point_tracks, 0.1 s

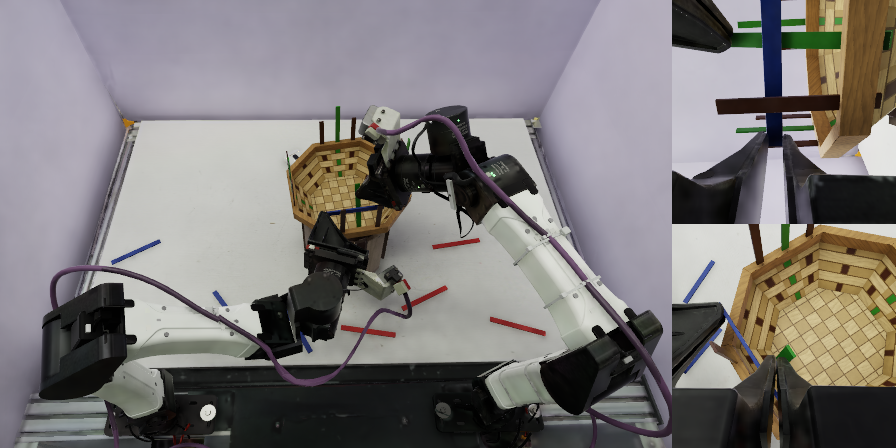R 43 -57 763, -83 -3 56, 38 -77 52, 0. L -16 -4 776, 25 -80 55, -5 56 83, 10. Camera 927, 1 -55 -84
0: (428.6, 189.5, 0.695)
1: (359.3, 194.7, 0.758)
2: (363.5, 186.0, 0.768)
10: (306.7, 282.5, 0.710)
11: (326.6, 226.5, 0.789)
12: (327.1, 216.8, 0.764)

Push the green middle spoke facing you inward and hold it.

0: (428.6, 190.1, 0.695)
1: (359.1, 195.6, 0.757)
2: (363.2, 186.9, 0.767)
10: (315.1, 290.1, 0.718)
11: (334.1, 232.2, 0.792)
12: (334.7, 225.9, 0.775)
